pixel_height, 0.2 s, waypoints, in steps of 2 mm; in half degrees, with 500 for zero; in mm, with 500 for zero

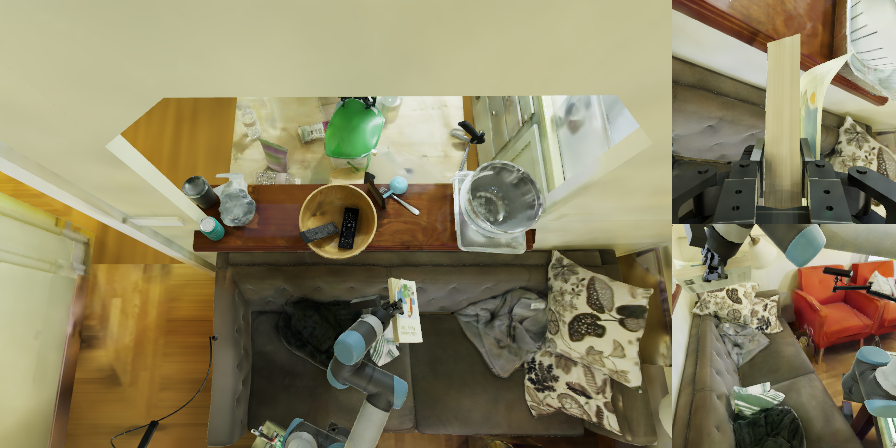R 185 1304 101, 54 70 47, 76 -65 9, 19. Camera 2268, 0 96 27, 100 0 0

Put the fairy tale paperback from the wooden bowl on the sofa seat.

R396318466502501499481
